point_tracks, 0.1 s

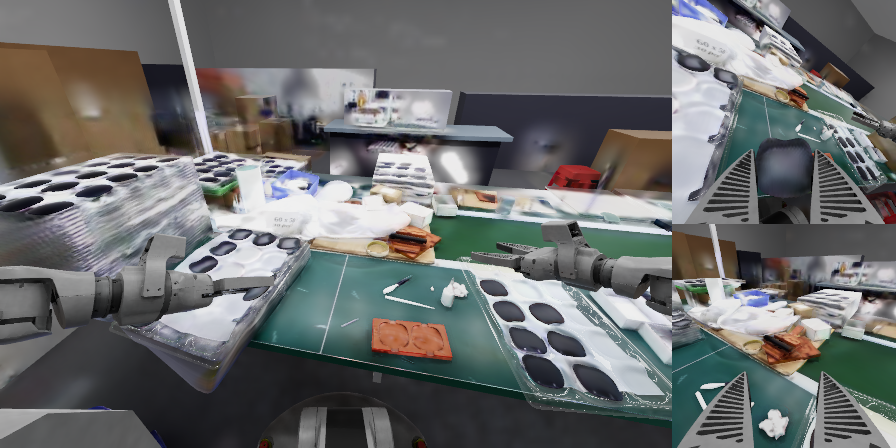R 417 74 741, -39 -7 92, 90 -22 37, 91. L -171 130 580, 64 11 76, 75 -29 -59, 74. Base. Camera 613, 0 -87 -50
0: (535.3, 259.4, 0.631)
1: (474.0, 256.5, 0.721)
2: (502.2, 246.0, 0.762)
10: (198.7, 289.0, 0.488)
11: (269.6, 281.2, 0.552)
12: (244.1, 288.3, 0.608)
base: (0.000, 0.000, 0.000)

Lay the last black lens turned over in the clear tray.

0: (532.4, 260.1, 0.613)
1: (468.7, 255.4, 0.695)
2: (496.1, 241.8, 0.741)
10: (209.0, 281.2, 0.492)
11: (278.5, 272.3, 0.546)
12: (259.5, 281.7, 0.601)
